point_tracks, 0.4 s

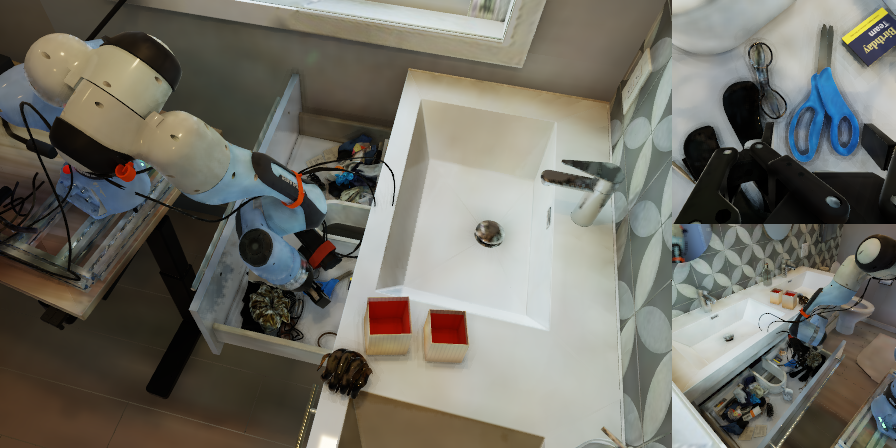R -49 154 1315, 30 31 90, 61 67 -43, 80. Camera 930, 0 -57 -82
0: (297.7, 276.2, 1.207)
1: (303.7, 272.7, 1.337)
2: (328.1, 302.4, 1.294)

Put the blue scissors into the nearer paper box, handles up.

0: (301.3, 281.1, 1.219)
1: (307.8, 277.0, 1.349)
2: (331.8, 306.7, 1.304)
